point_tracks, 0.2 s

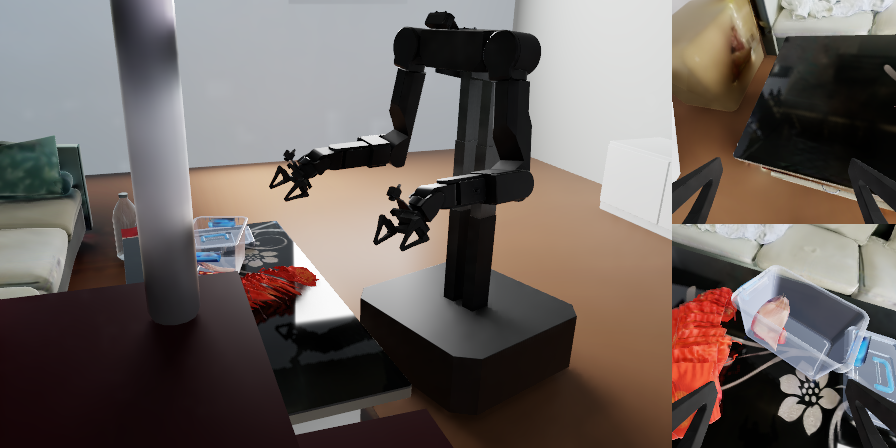R -182 -105 1921, -75 63 -19, -55 -44 71, 99. L 135 48 1478, -63 69 -35, -57 -12 81, 99. Base. Camera 820, 0 -94 -34
0: (308.0, 168.9, 1.944)
1: (288.9, 199.2, 1.879)
2: (271.3, 184.6, 1.963)
10: (418.1, 210.4, 1.520)
11: (375.2, 240.1, 1.527)
12: (406.0, 246.8, 1.430)
base: (0.000, 0.000, 0.000)

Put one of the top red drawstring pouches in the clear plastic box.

0: (308.0, 168.9, 1.944)
1: (288.9, 199.1, 1.879)
2: (271.3, 184.5, 1.963)
10: (418.1, 210.5, 1.520)
11: (375.2, 240.1, 1.527)
12: (406.0, 246.9, 1.430)
base: (0.010, -0.001, 0.008)
